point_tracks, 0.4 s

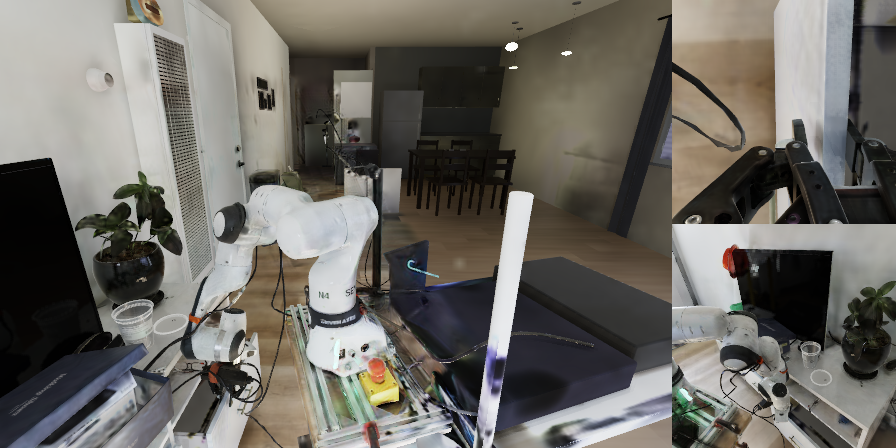R -388 628 1164, -14 98 16, -99 -15 2, 30. Camera 1247, 0 -95 -33
0: (229.4, 371.0, 1.145)
1: (233.2, 402.9, 1.164)
2: (219.2, 400.7, 1.165)

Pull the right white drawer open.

0: (242.0, 369.2, 1.140)
1: (252.3, 400.6, 1.156)
2: (238.4, 400.7, 1.160)
